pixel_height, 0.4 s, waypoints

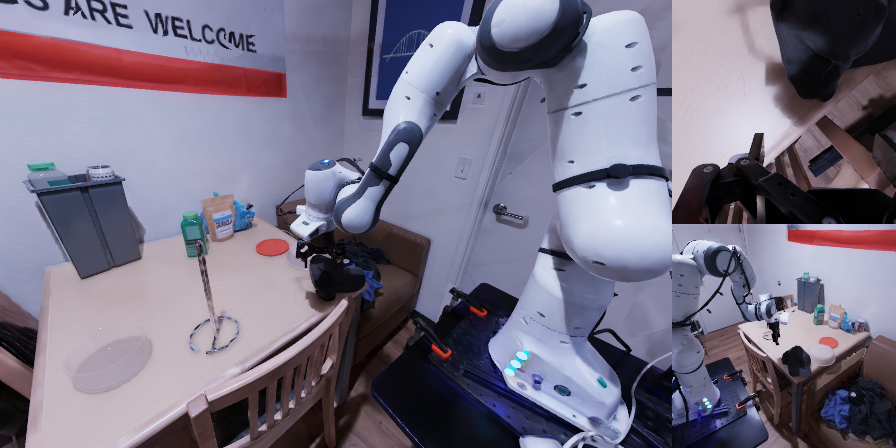R -22 450 652, 0 98 21, 100 -1 4, 88. Camera 620, 2 42 91, 100 -6 0

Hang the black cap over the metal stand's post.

R327272144502488502501
